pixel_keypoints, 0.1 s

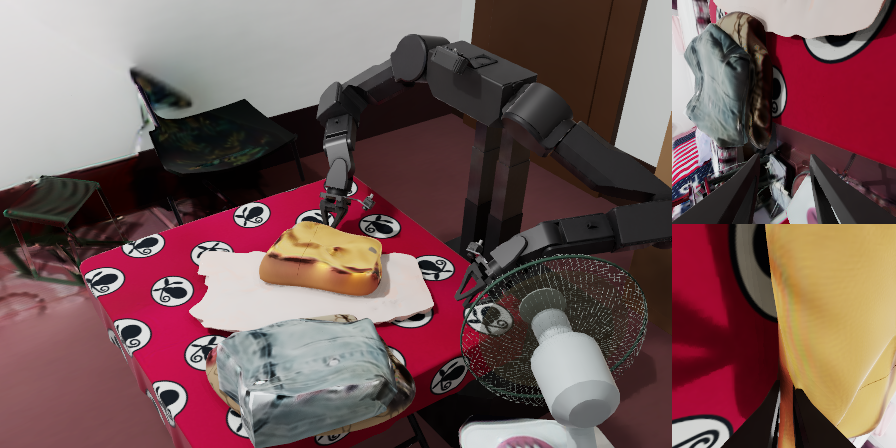R -18 15 2068, -21 98 -4, -24 -9 -97, 9. L 284 168 1727, -76 64 13, 53 50 68, 39. Camera 1230, 0 -83 -56

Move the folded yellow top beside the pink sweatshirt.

R505445501497511499494509503 L672560500635619499625603503
